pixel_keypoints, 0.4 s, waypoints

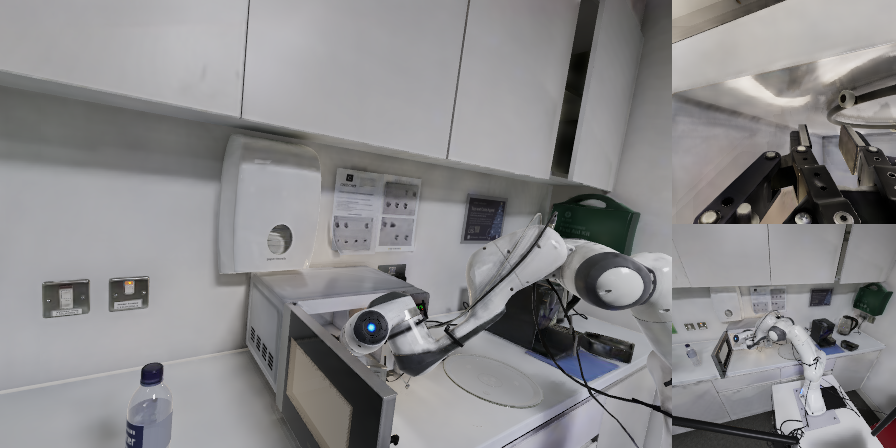R 34 356 968, -10 43 90, -99 -10 -7, 29. Camera 520, 10 -99 -11

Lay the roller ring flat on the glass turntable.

R515678503517685502502685503
